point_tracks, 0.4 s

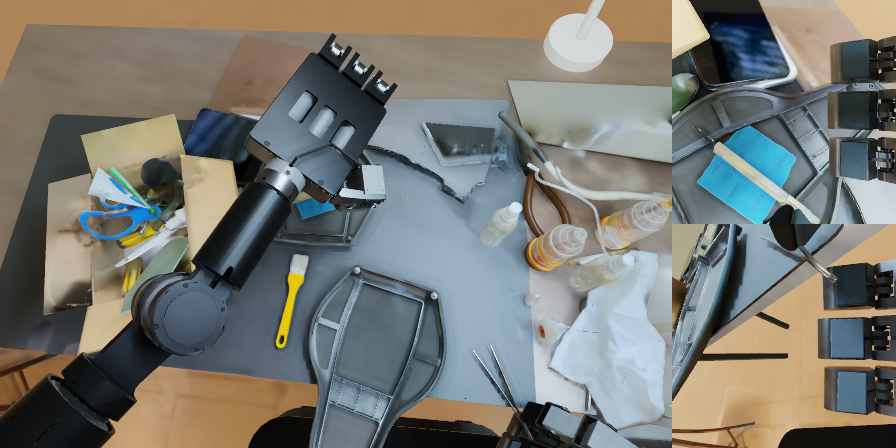R 241 250 551, -80 -48 36, 0 -61 -79, 25, tips -109 -68 129, -98 -98 127, -73 -114 126, -51 -134 119. L 0 -87 569, -25 25 94, -13 -97 22, 37, tips -113 67 130, -106 109 132, -82 128 130, -58 146 122. Camera 613, -8 -32 -95
0: (616.6, 479.3, 0.507)
1: (515.0, 419.6, 0.568)
2: (527.1, 411.2, 0.533)
3: (-0.109, -0.068, 0.129)
4: (-0.098, -0.098, 0.127)
5: (-0.073, -0.114, 0.126)
6: (-0.051, -0.134, 0.119)
10: (363.3, 116.1, 0.457)
11: (332.9, 139.8, 0.576)
12: (338.6, 179.3, 0.563)
13: (-0.113, 0.067, 0.130)
14: (-0.106, 0.109, 0.132)
15: (-0.082, 0.128, 0.130)
16: (-0.058, 0.146, 0.122)

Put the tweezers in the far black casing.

0: (616.6, 479.3, 0.507)
1: (516.0, 418.9, 0.565)
2: (525.9, 412.0, 0.536)
3: (-0.109, -0.070, 0.127)
4: (-0.092, -0.091, 0.123)
5: (-0.068, -0.108, 0.122)
6: (-0.046, -0.127, 0.115)
10: (363.1, 115.7, 0.457)
11: (332.9, 139.9, 0.575)
12: (338.6, 178.8, 0.563)
13: (-0.113, 0.067, 0.129)
14: (-0.105, 0.109, 0.132)
16: (-0.058, 0.145, 0.122)
